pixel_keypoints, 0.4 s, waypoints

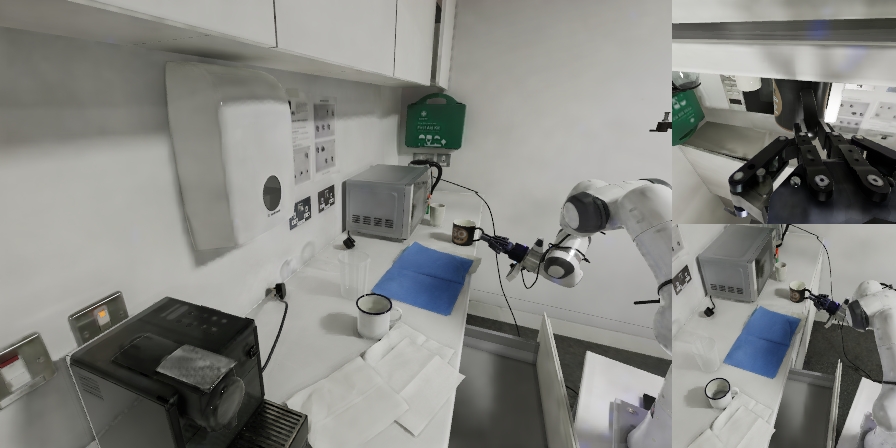R 602 52 1327, -77 -43 47, -62 29 -73, 18. Camera 563, -2 -94 -34

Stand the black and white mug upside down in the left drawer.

R675540503647518500645520510
